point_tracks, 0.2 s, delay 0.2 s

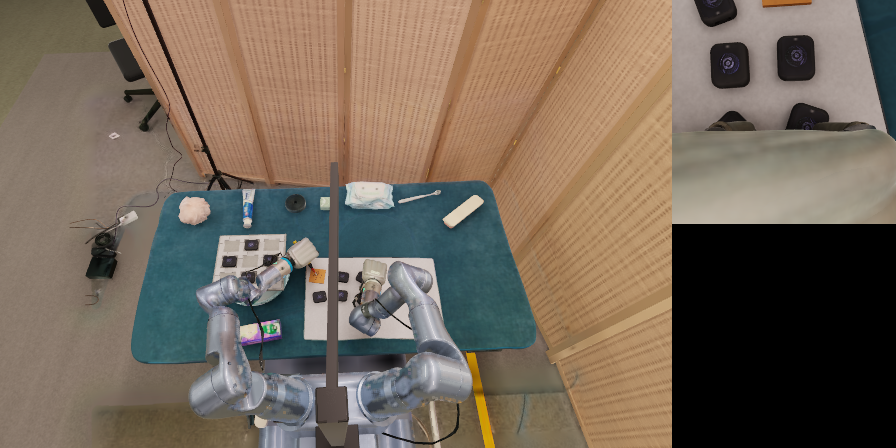R 98 201 1344, -45 40 80, 19 -83 52, 52, tips -21 89 125, -35 131 145, -32 80 87, -47 77 77, -62 78 66. L -112 129 1388, -1 33 94, 82 -54 20, 12, tips -2 96 110, 17 114 139, 24 77 98, 36 78 78, 52 78 69. Camera 1287, -1 -53 -85
0: (382.0, 270.3, 1.248)
1: (361.9, 289.8, 1.325)
2: (365.0, 271.4, 1.363)
3: (-0.021, 0.089, 0.125)
4: (-0.035, 0.131, 0.145)
5: (-0.032, 0.080, 0.087)
6: (-0.047, 0.077, 0.077)
7: (-0.062, 0.078, 0.066)
10: (303.2, 250.2, 1.275)
11: (309.2, 256.5, 1.391)
12: (301.9, 261.4, 1.385)
13: (-0.002, 0.096, 0.110)
14: (0.017, 0.114, 0.139)
15: (0.024, 0.077, 0.098)
16: (0.036, 0.078, 0.078)
17: (0.052, 0.078, 0.069)

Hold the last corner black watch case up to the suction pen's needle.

0: (382.4, 271.1, 1.247)
1: (365.5, 296.2, 1.312)
2: (362.0, 275.1, 1.355)
3: (-0.021, 0.090, 0.125)
4: (-0.035, 0.130, 0.145)
10: (303.3, 250.3, 1.275)
11: (307.9, 257.4, 1.390)
12: (303.3, 260.4, 1.386)
13: (-0.002, 0.096, 0.111)
14: (0.017, 0.113, 0.139)
